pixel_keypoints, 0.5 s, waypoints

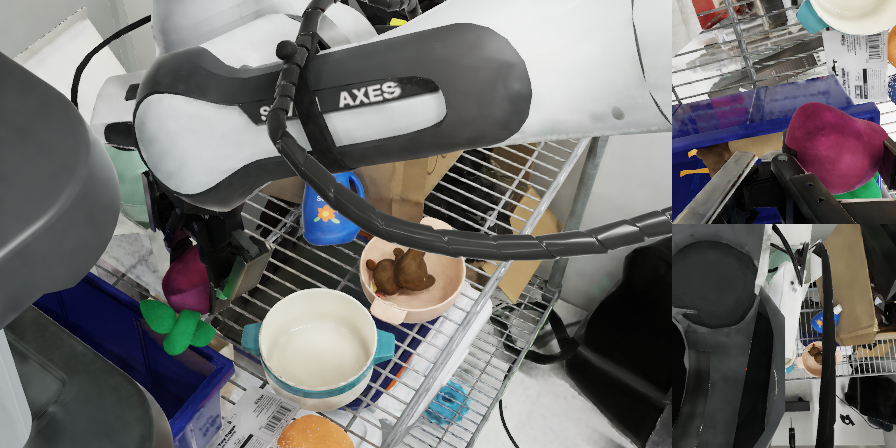R -124 55 821, -14 74 66, 70 55 -46, 53. Camera 872, 0 -63 -78

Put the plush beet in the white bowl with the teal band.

R495468574470579564483616583
